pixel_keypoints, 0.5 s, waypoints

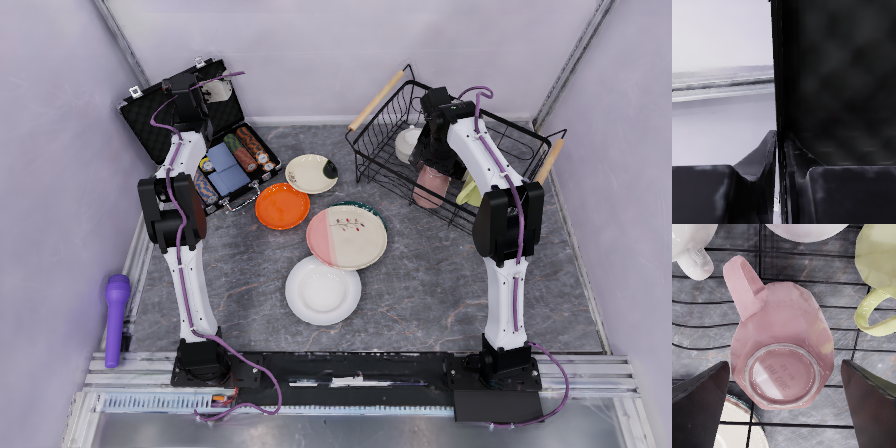R 254 -128 1030, 22 19 96, 86 42 -28, 84. L -431 -365 1052, -40 -71 58, 12 59 80, 4. Camera 969, -3 -49 -87

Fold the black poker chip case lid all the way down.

R593402391571410406612449404 L355362483346316469344309474
